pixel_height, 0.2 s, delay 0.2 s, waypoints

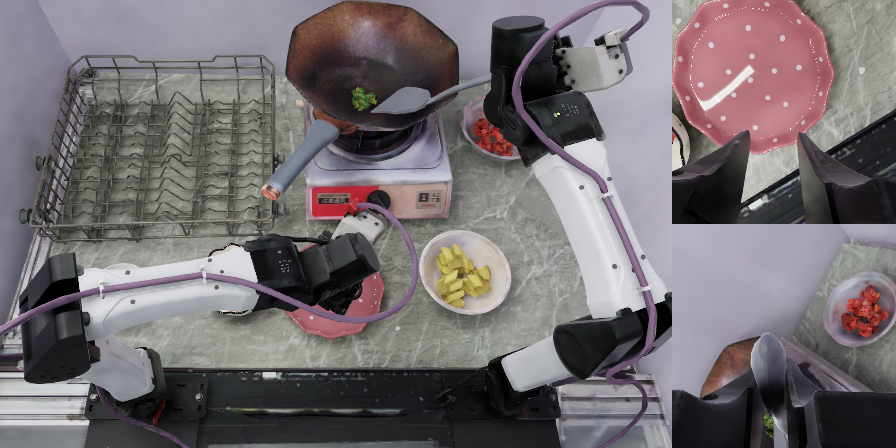R 304 557 585, 55 30 78, 46 67 -58, 13. L 33 806 331, 34 80 50, 83 -1 -55, 37. Camera 956, 4 87 48, 100 -4 0

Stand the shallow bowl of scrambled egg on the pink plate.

R506079349510495507487 L368277123489482477501
